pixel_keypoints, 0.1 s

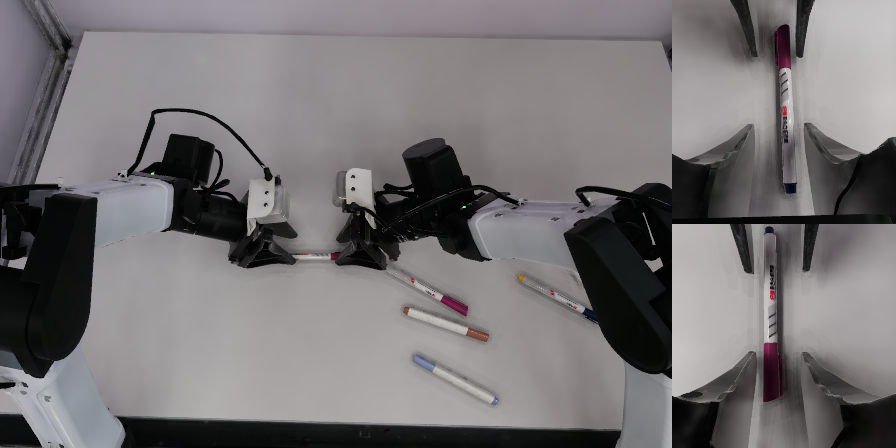R 11 34 830, -89 20 41, 1 -89 46, 31. L -70 30 824, 90 21 38, -2 89 -45, 33. Camera 780, 0 -46 -89

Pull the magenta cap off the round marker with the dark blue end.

R585518512509569508509519511 L377519513455565515456521514
